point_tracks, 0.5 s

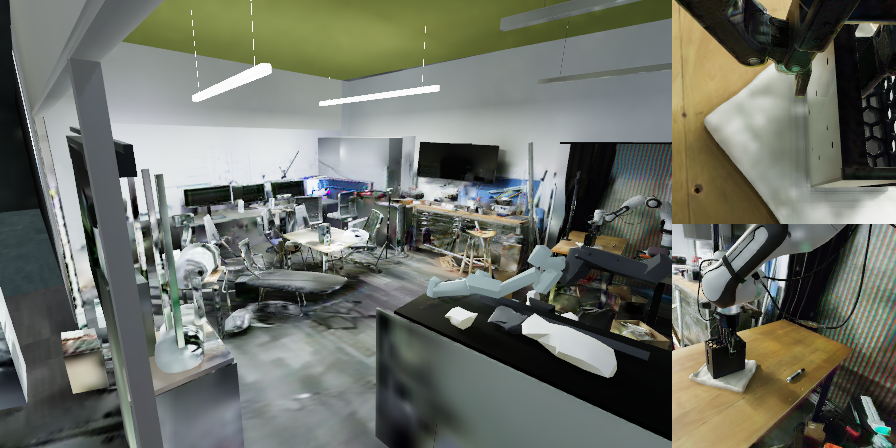R 3096 162 3887, 1 97 24, -58 -19 79, 35. Camera 1231, 0 -97 -25
0: (596.1, 227.8, 3.858)
1: (597.1, 238.0, 3.866)
2: (591.6, 237.0, 3.909)

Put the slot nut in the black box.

0: (596.3, 226.9, 3.854)
1: (597.2, 237.1, 3.862)
2: (591.7, 236.1, 3.905)
